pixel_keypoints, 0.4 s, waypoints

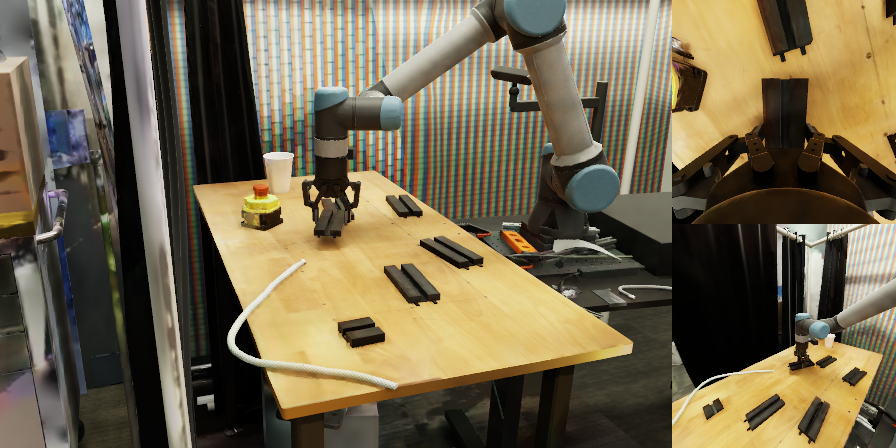R -10 -13 1501, 0 94 33, 99 4 -12, 60. Camera 530, 0 -94 -33

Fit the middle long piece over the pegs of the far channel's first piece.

R504419511496492507512492514
